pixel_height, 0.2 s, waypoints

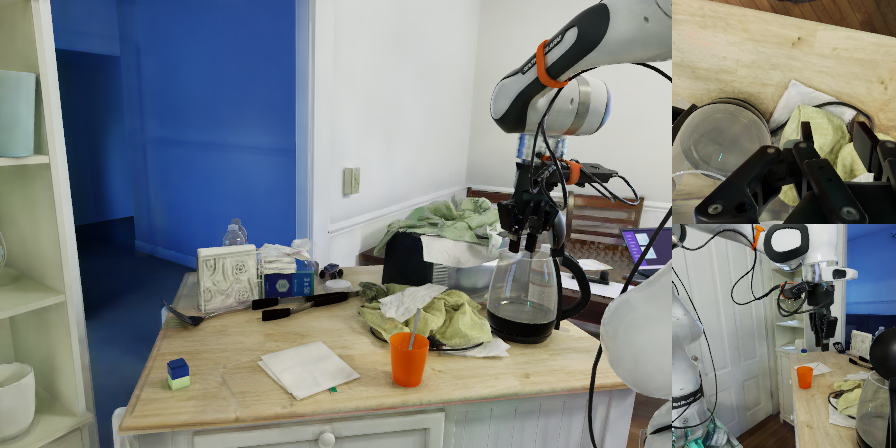R 373 233 879, -5 100 3, -94 -4 -35, 36. Camera 493, 0 22 98, 100 -2 0

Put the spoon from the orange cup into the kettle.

R506247260499520496499
